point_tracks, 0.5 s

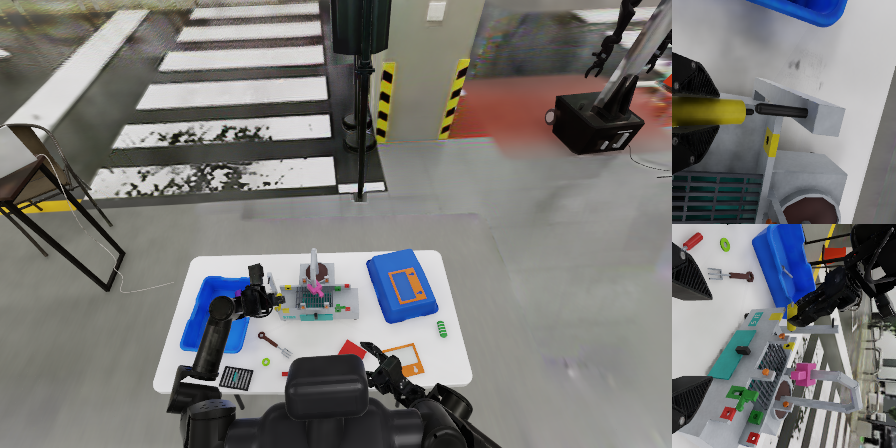R 62 423 1075, -65 -28 71, 71 -56 43, 64. L -227 302 1271, 14 24 96, 96 -25 -8, 24. Camera 1304, -2 -64 -77
0: (382.1, 374.3, 0.990)
1: (346.1, 361.6, 1.057)
2: (363.5, 343.1, 1.092)
10: (267.2, 301.3, 1.155)
11: (283.1, 300.2, 1.269)
12: (272.5, 302.8, 1.272)

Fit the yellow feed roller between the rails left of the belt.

0: (382.1, 374.2, 0.989)
1: (346.2, 361.3, 1.057)
2: (363.4, 343.1, 1.092)
10: (272.1, 298.5, 1.161)
11: (285.9, 298.7, 1.274)
12: (281.1, 299.9, 1.277)
